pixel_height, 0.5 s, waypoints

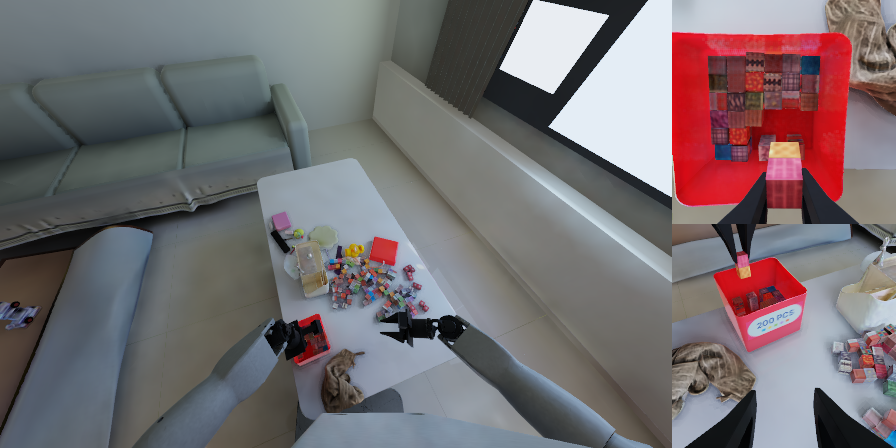R 160 832 185, -88 46 13, 14 -1 99, 35. L -128 896 149, 23 97 6, 36 -3 -93, 19. Base. Camera 1059, 0 80 61, 100 1 0

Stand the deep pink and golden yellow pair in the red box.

R384327226500500500501 L303344132496501510488
